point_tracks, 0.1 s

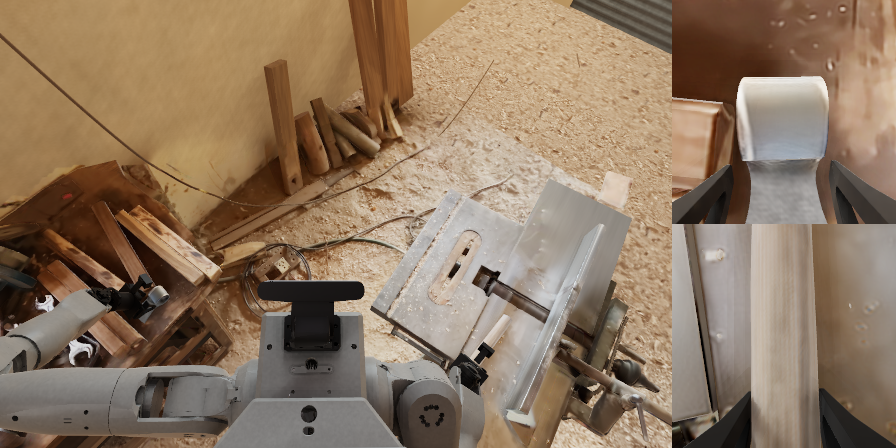R 445 478 1325, 37 18 91, 71 58 -41, 39. L -648 266 1374, 30 18 94, 69 64 -34, 59. Camera 1397, 3 -50 -86
0: (467.5, 373.7, 1.216)
1: (462.8, 361.5, 1.337)
2: (477.7, 374.4, 1.313)
10: (119.6, 301.3, 1.262)
11: (153.9, 309.4, 1.361)
12: (141.7, 293.2, 1.388)

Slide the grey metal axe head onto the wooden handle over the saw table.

0: (467.5, 373.8, 1.216)
1: (467.7, 365.8, 1.329)
2: (472.7, 370.1, 1.321)
10: (121.2, 302.0, 1.268)
11: (155.1, 310.4, 1.367)
12: (142.9, 294.3, 1.394)
